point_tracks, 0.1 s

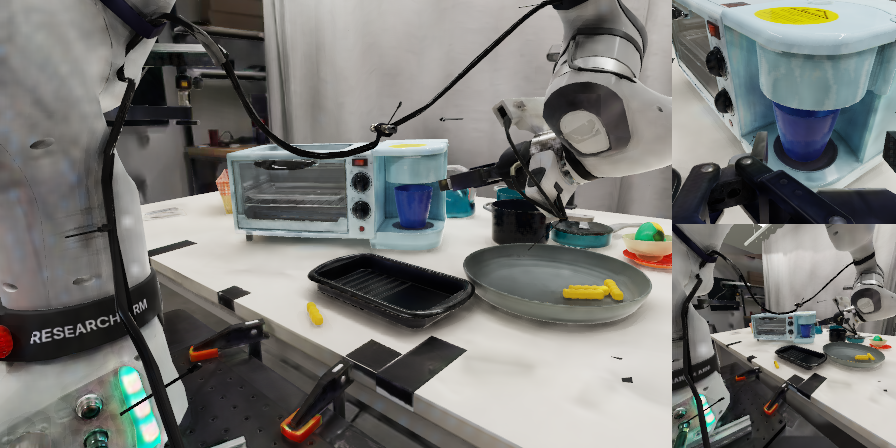R 221 -77 788, -58 11 81, 78 -21 59, 85. Camera 286, -4 -96 -26
0: (515.1, 168.2, 0.691)
1: (437.2, 186.7, 0.757)
2: (472.1, 178.0, 0.819)

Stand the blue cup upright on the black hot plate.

0: (513.2, 170.3, 0.693)
1: (435.5, 188.9, 0.757)
2: (470.3, 180.8, 0.820)
